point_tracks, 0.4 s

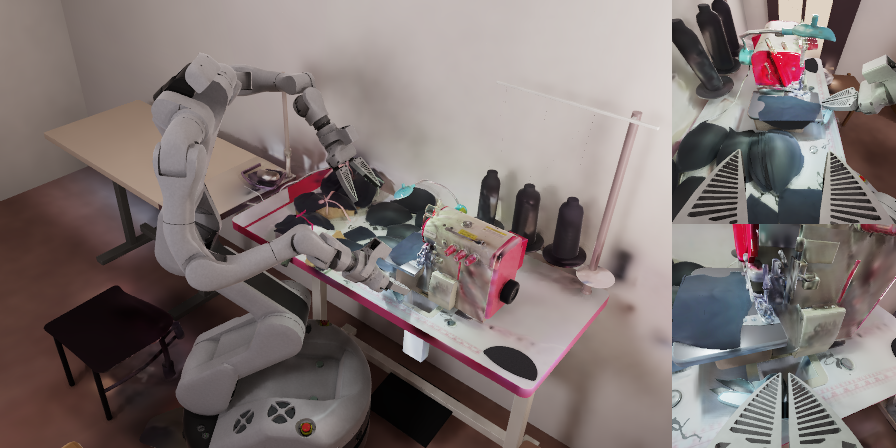R 203 196 1908, 69 38 61, 48 39 -79, 5. L 93 -105 2040, 54 84 4, -64 43 -64, 104. Camera 1299, 0 -83 -56
0: (377.9, 276.6, 1.834)
1: (401.9, 287.9, 1.918)
2: (406.6, 291.8, 1.898)
10: (345.0, 159.1, 2.036)
11: (353.3, 199.0, 2.001)
12: (376.9, 183.3, 2.080)

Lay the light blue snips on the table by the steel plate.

0: (365.3, 272.8, 1.861)
1: (389.4, 283.8, 1.944)
2: (393.3, 286.7, 1.929)
10: (344.9, 159.2, 2.036)
11: (353.1, 199.1, 2.001)
12: (376.9, 183.3, 2.080)
